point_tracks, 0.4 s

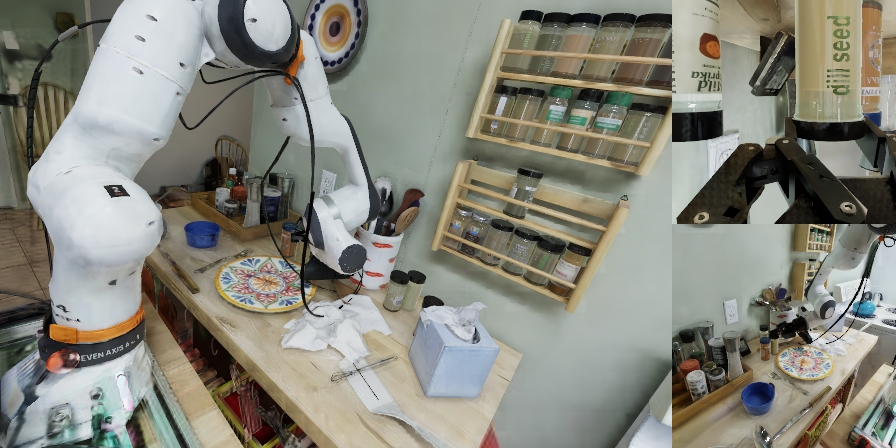R -93 26 1008, -38 -14 91, -92 -2 -39, 50. Camera 521, 18 -91 -37
0: (318.7, 239.7, 0.898)
1: (316.5, 232.6, 1.022)
2: (294.6, 232.4, 0.995)

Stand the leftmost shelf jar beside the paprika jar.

0: (319.0, 240.1, 0.898)
1: (320.4, 233.0, 1.026)
2: (290.5, 232.9, 0.989)
